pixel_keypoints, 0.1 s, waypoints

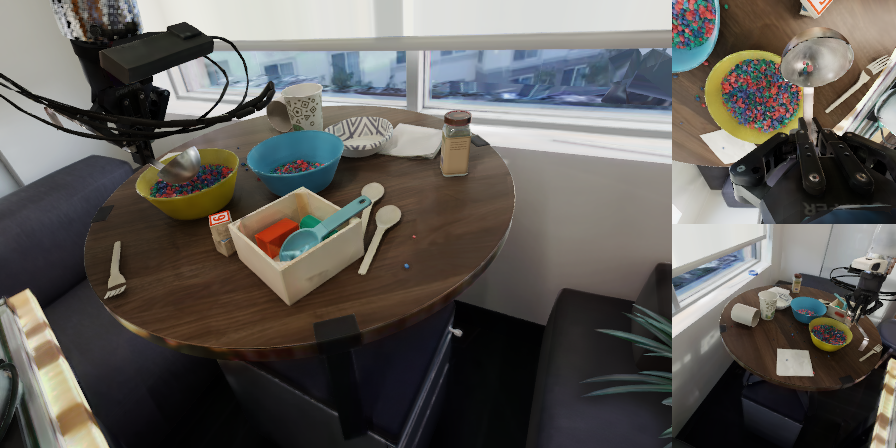R -288 -104 558, -7 74 67, -45 57 -69, 12. Camera 354, -11 -79 -60

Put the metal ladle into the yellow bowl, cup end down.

R294256576313367557304375571
